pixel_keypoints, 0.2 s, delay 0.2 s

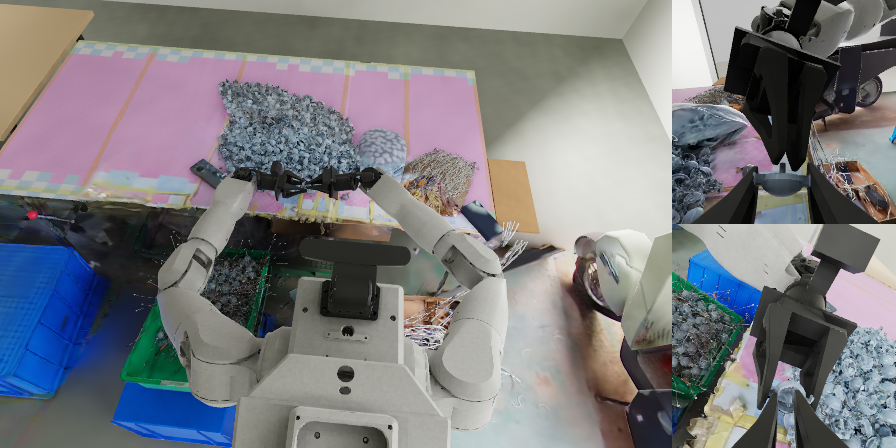R -89 -129 1364, -96 7 26, -3 -99 16, 11. L -107 -127 1380, 99 13 -5, -14 87 -47, 31. Camera 1214, 2 -54 -84

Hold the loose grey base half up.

R509437499475445499475437498 L434438500468448505469441495
